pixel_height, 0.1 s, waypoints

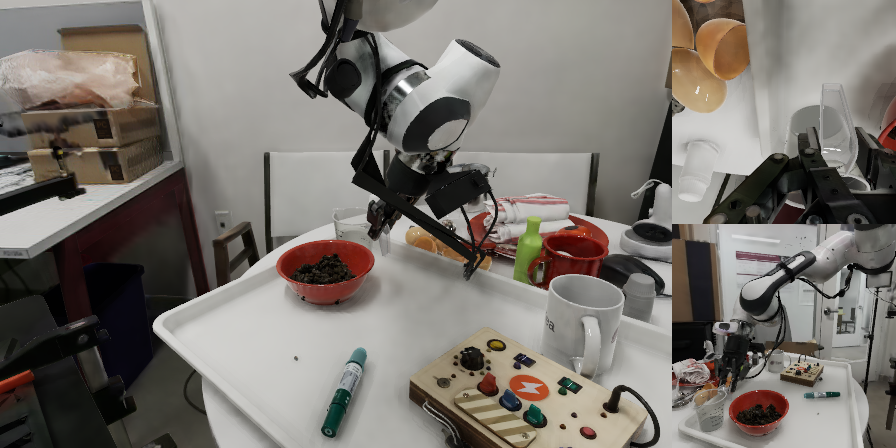R 61 326 730, -36 87 34, -69 0 -72, 27. Camera 405, -2 39 92, 100 5 0

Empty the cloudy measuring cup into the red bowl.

R379230078500500502531
